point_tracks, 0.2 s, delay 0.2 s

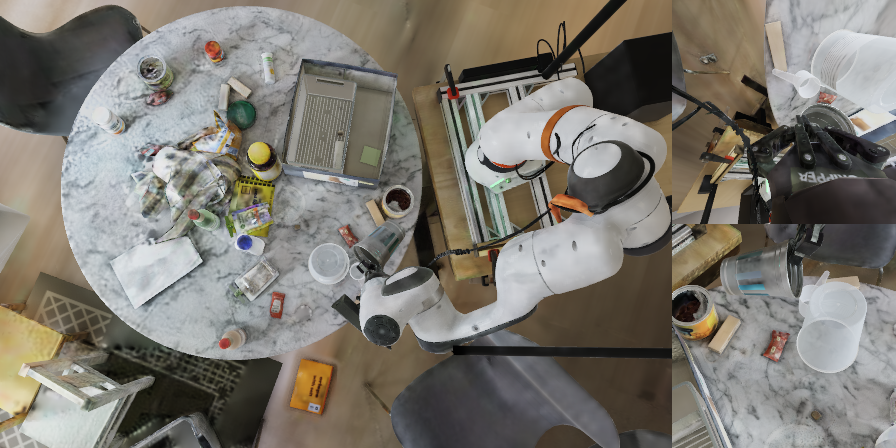R 109 119 1241, 7 -24 97, -74 -67 -11, 7. Camera 1356, 0 -14 -99
0: (379.4, 287.1, 1.125)
1: (382.2, 273.7, 1.242)
2: (374.6, 266.8, 1.239)

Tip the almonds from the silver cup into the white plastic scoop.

0: (377.7, 289.8, 1.126)
1: (383.5, 276.6, 1.243)
2: (375.9, 269.9, 1.242)
